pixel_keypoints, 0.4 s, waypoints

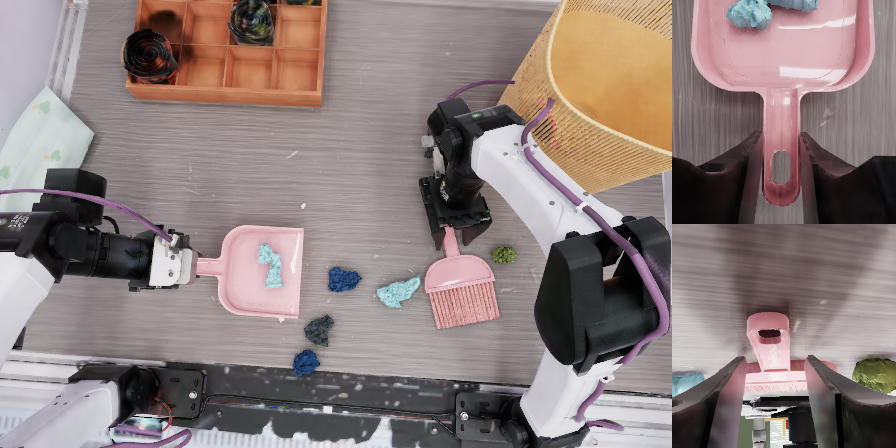R 199 25 745, 3 44 90, 99 -15 3, 43. L -213 64 652, 75 16 64, -5 98 -18, 25. Camera 751, 0 -18 -98

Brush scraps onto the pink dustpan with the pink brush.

R630474509597527507630520507 L275550500360572503361552496
